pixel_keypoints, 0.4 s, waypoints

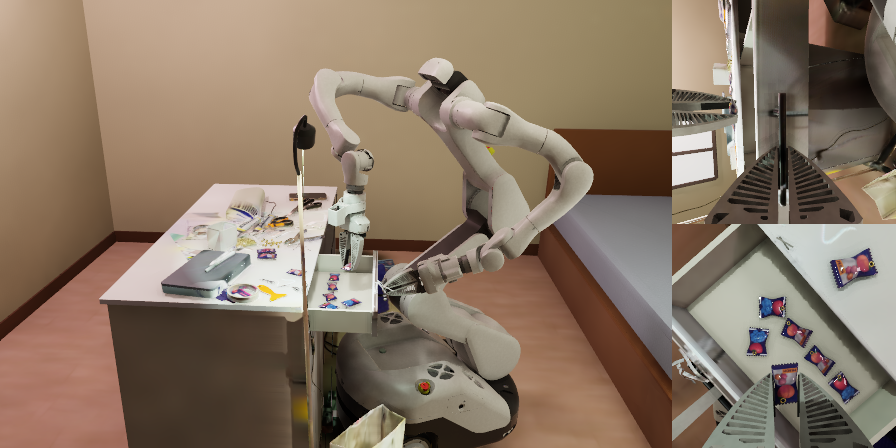R 44 128 1904, -6 95 30, -70 -25 67, 31. L 162 206 1868, -93 33 19, 37 88 29, 9. Camera 896, 0 -94 -34

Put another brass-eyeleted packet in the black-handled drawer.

R518529510520584512511578508 L587580500551601499549593501
